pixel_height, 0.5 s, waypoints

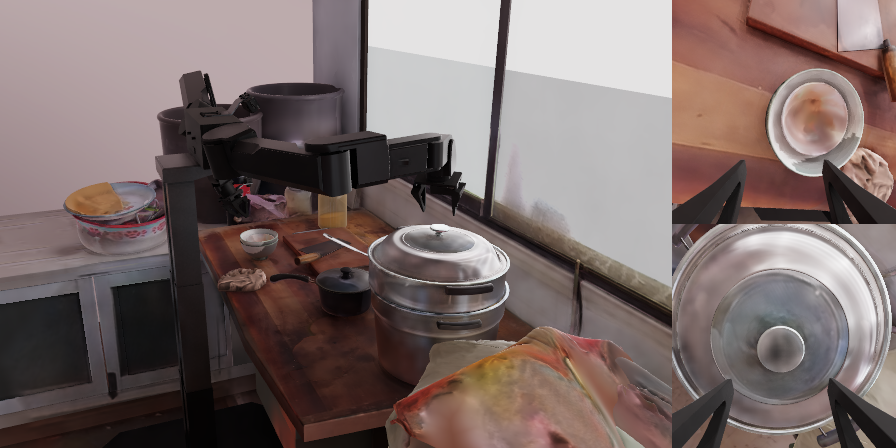R 251 492 1458, 11 97 23, 92 -1 -39, 72. L -347 767 2203, 46 89 1, 57 -29 -77, 59. Camera 923, 0 34 94, 100 0 0

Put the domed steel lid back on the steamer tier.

R439209432501501501502 L242215156500500500502
